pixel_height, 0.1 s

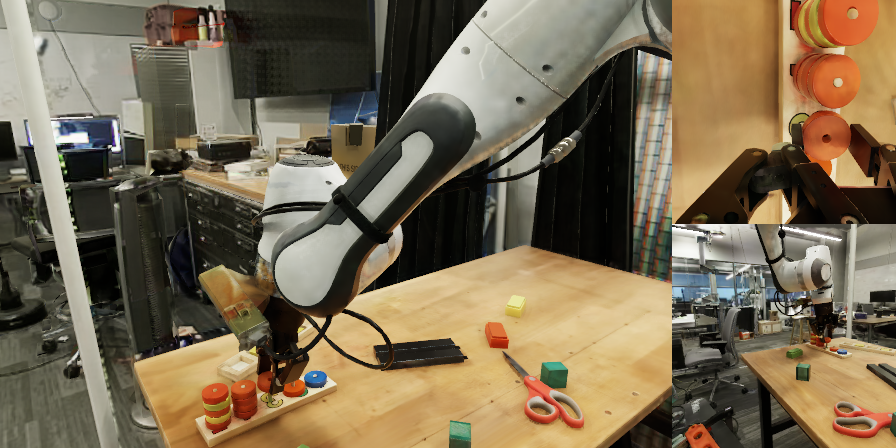R -108 391 601, -21 97 14, -56 -23 80, 35. Camera 447, -1 25 97, 100 2 0

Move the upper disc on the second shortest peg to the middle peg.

R267378052500500499465
